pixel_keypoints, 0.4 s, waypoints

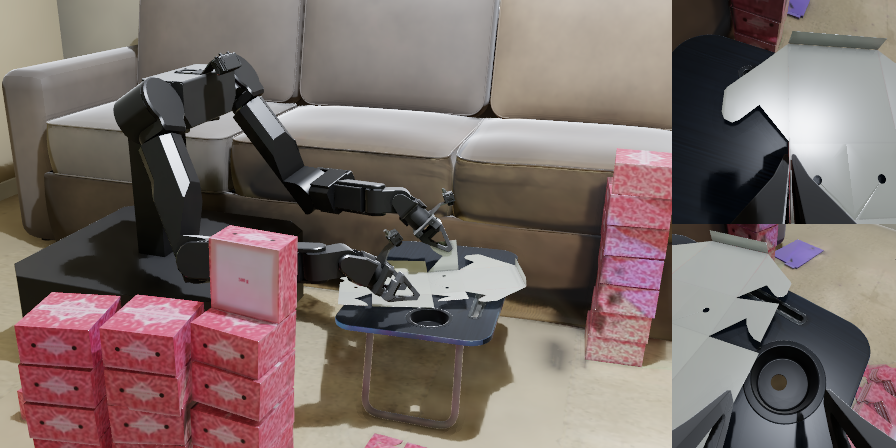R 157 145 1675, 84 41 36, 29 23 -93, 68. L 281 58 1927, 71 69 9, -5 19 -98, 2. Camera 1029, 0 -94 -34

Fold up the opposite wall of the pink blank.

R540580492576598494593617501 L578492491613541494613539490
